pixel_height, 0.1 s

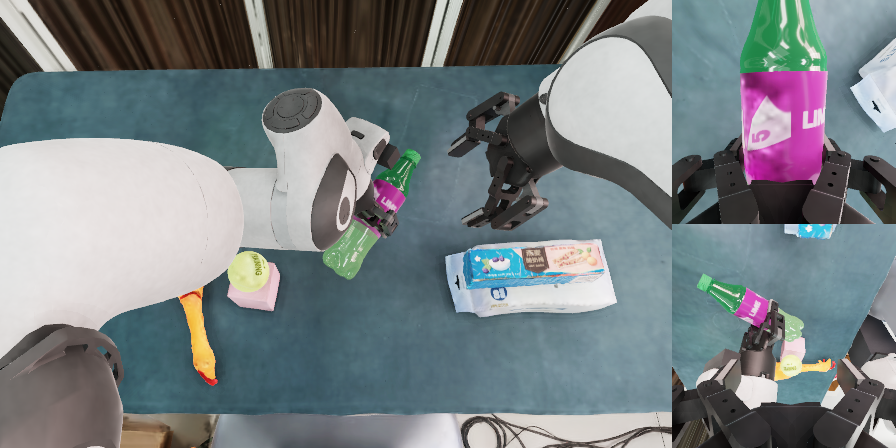R 148 531 279, -46 89 0, 10 5 -99, 85. L 48 757 332, 31 95 1, 77 -24 -59, 57. Camera 875, -1 92 40, 100 1 0

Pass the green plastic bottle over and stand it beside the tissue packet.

R456170345502498514499 L368221134507518485460
